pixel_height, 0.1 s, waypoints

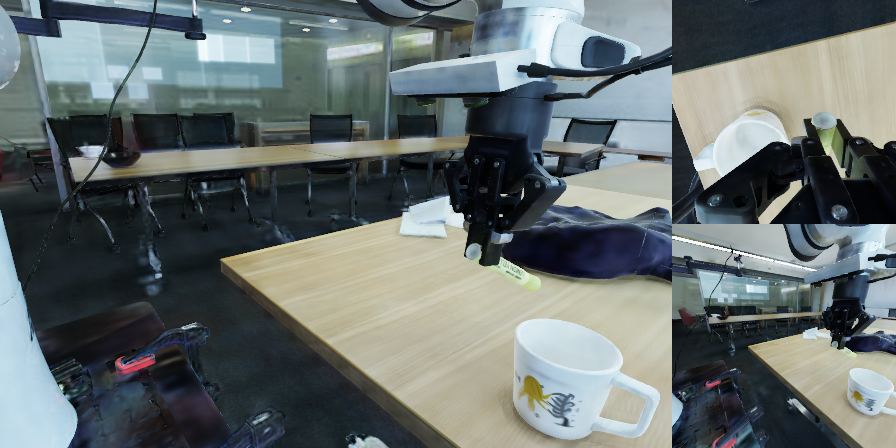R 153 145 383, -7 100 -4, -42 1 91, 18. Camera 322, 0 29 96, 100 -1 0

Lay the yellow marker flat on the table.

R469256162507501485482
